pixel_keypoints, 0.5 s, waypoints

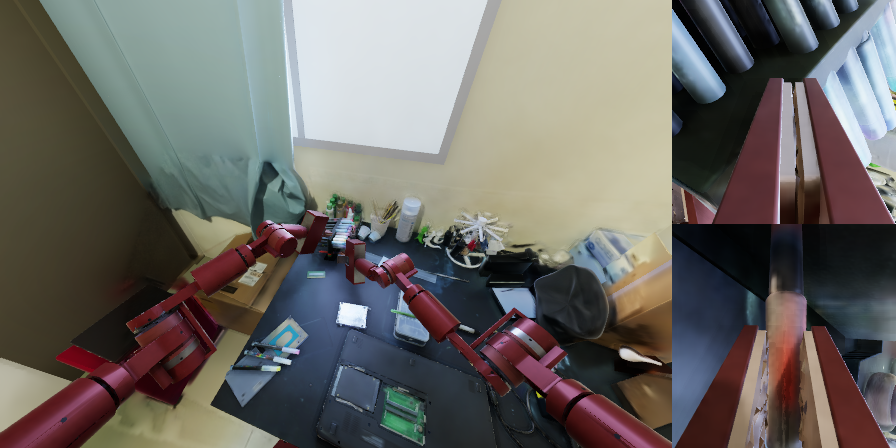R 34 120 864, -32 -10 94, 0 -99 -10, 7. L -29 34 821, 55 5 83, 41 -89 -21, 0. Base. Camera 707, 0 -75 -66

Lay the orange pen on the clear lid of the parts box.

R546557446530548453530542454 L472513500 B500500500
